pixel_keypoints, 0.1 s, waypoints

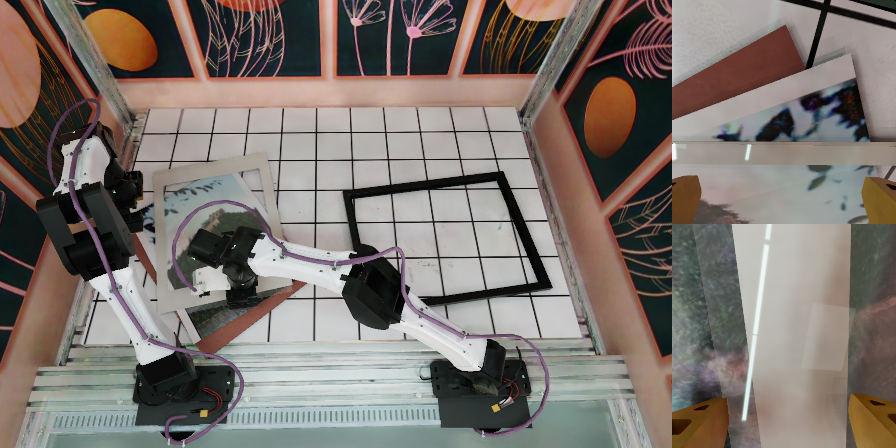R -217 144 984, -21 39 90, -19 -91 36, 59. L -467 -28 1023, 1 50 86, -22 -84 49, 79. Camera 948, 0 -50 -87

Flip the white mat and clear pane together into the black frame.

R405563516408608516404563513 L282438500304455502304511498
